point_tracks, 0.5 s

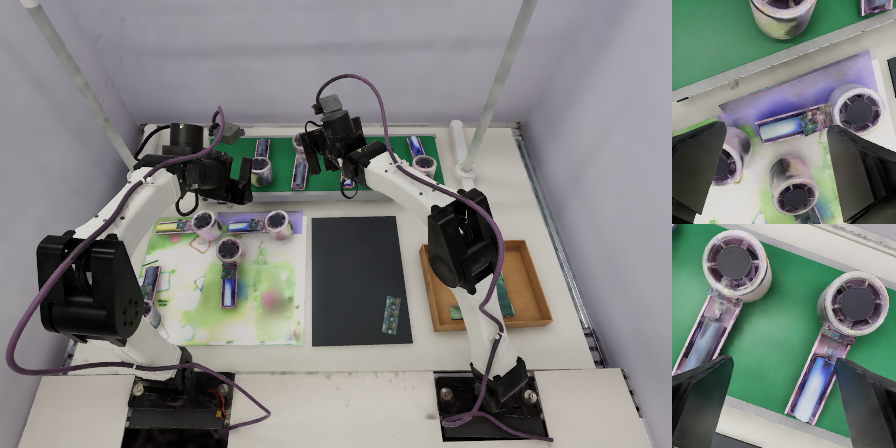R -10 -171 957, -25 -38 89, 94 -33 12, 82. L -238 -75 886, 28 -9 96, 94 23 -25, 82. Camera 851, 2 -52 -86
0: (345.0, 166.7, 0.849)
1: (312.4, 161.1, 0.950)
2: (351.3, 148.4, 0.963)
10: (199.6, 191.6, 0.771)
11: (251.6, 196.0, 0.873)
12: (212.9, 186.7, 0.899)

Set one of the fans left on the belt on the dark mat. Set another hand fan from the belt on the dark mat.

0: (361.8, 149.3, 0.867)
1: (325.8, 144.3, 0.963)
2: (363.6, 131.0, 0.978)
10: (217.1, 168.0, 0.795)
11: (264.7, 170.8, 0.899)
12: (225.3, 162.2, 0.920)
